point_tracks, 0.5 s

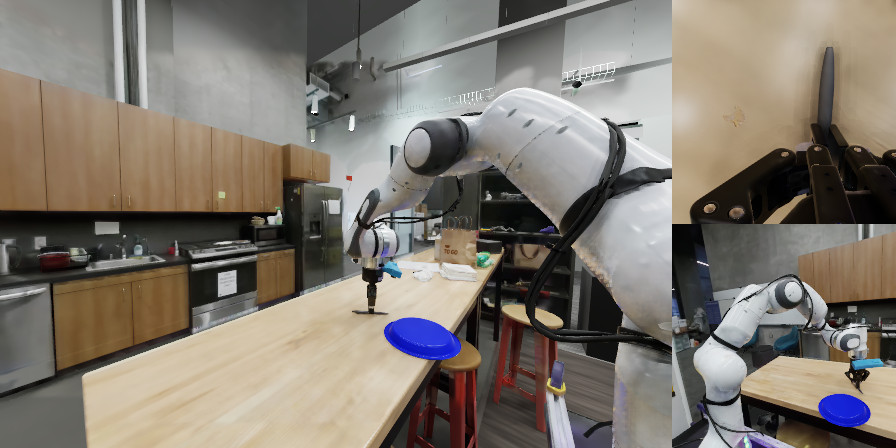R 134 327 864, -1 100 5, -14 5 -99, 9. Camera 393, 2 -100 -6
0: (372.0, 279.1, 0.858)
1: (371.3, 308.7, 0.879)
2: (371.4, 312.0, 0.850)

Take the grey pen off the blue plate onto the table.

0: (371.7, 278.9, 0.857)
1: (370.9, 308.9, 0.874)
2: (371.0, 311.2, 0.854)
